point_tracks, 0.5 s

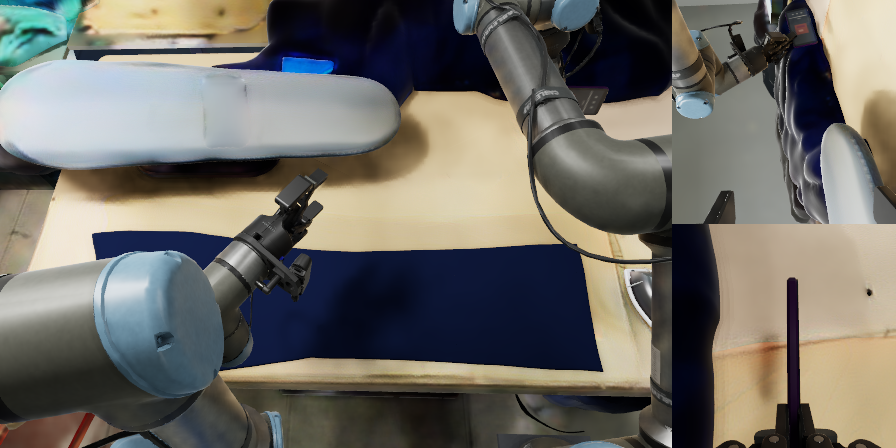R 488 -302 1057, 45 57 68, -9 79 -60, 9. L -24 -60 816, 61 -63 47, -11 53 84, 87. Camera 960, -5 -46 -89
0: (549.5, 41.6, 0.976)
1: (556.4, 83.0, 1.066)
2: (558.9, 91.1, 1.049)
10: (274.1, 234.0, 0.760)
11: (319.3, 206.3, 0.862)
12: (324.4, 169.0, 0.771)

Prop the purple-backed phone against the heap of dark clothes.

0: (559.0, 40.5, 1.022)
1: (565.0, 79.7, 1.113)
2: (567.8, 86.9, 1.097)
10: (274.1, 234.1, 0.760)
11: (319.3, 206.4, 0.862)
12: (324.3, 168.9, 0.771)
